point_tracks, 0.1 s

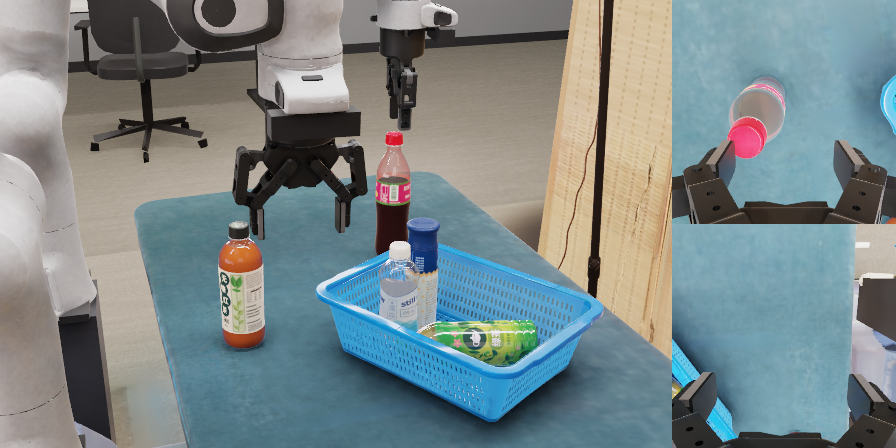R -40 5 980, -1 92 40, -97 8 -23, 85. L 110 -184 1494, 0 92 39, 13 39 -91, 64. Camera 684, 0 -92 -38
0: (300.3, 126.4, 0.932)
1: (345.4, 224.9, 0.992)
2: (254.3, 232.8, 0.968)
10: (402.0, 47.1, 1.448)
11: (405.1, 123.8, 1.456)
12: (395.2, 110.4, 1.533)

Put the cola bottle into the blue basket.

10: (402.0, 48.9, 1.456)
11: (405.1, 125.1, 1.464)
12: (395.4, 112.0, 1.541)
